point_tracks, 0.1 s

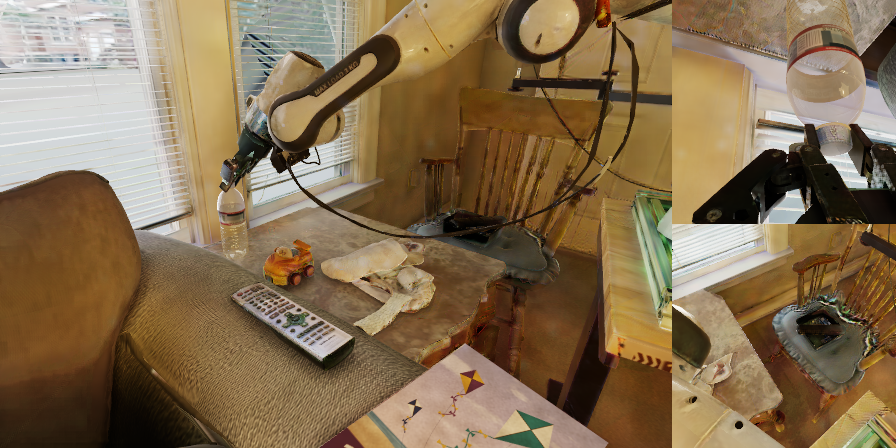R -252 -93 884, -58 65 50, -33 38 -87, 28. Camera 460, 1 -92 -40
0: (253.0, 146.1, 0.824)
1: (234.8, 181.4, 0.904)
2: (223.1, 187.2, 0.863)

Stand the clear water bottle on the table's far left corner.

0: (252.7, 145.8, 0.822)
1: (231.2, 182.9, 0.891)
2: (226.3, 185.4, 0.873)
